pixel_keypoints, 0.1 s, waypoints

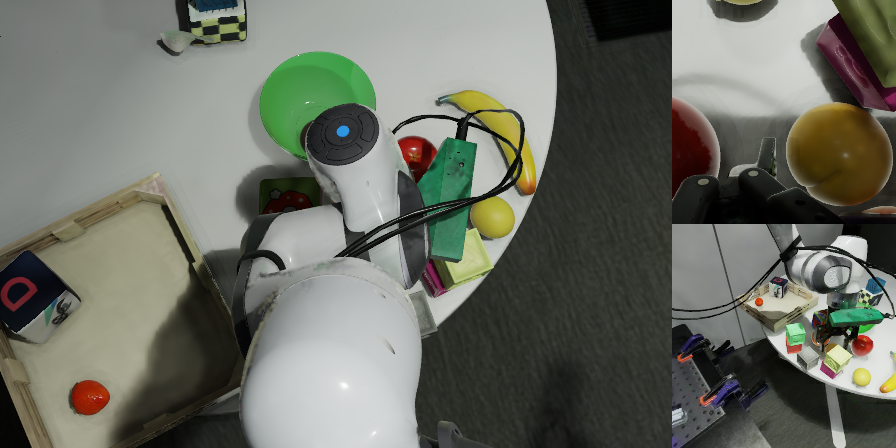R 86 23 1065, 23 31 92, -19 94 -27, 82. Camera 1070, 0 -27 -96

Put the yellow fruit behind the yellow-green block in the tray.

R548482520571468518559581518
